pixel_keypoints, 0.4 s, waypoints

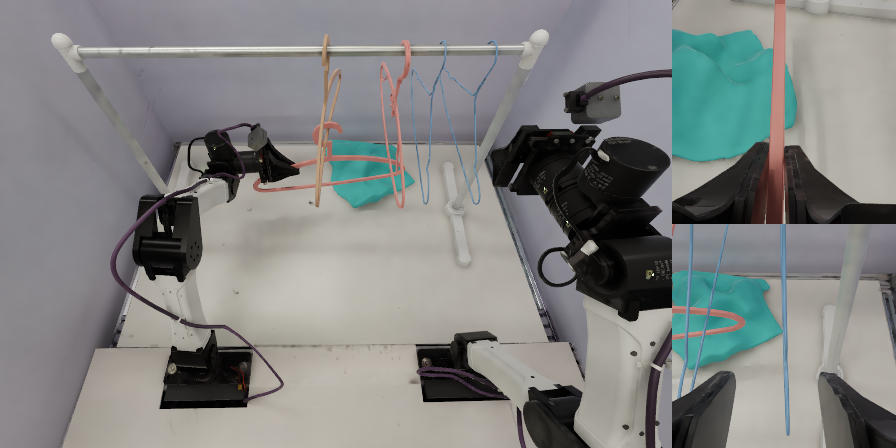R 290 -115 516, -3 -74 67, 100 -2 3, 44. L -111 -150 852, 99 -10 9, 13 84 -52, 6. Camera 851, 2 -52 -86

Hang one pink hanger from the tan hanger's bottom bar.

R698456507646381505685381505 L414424500459426497459410504
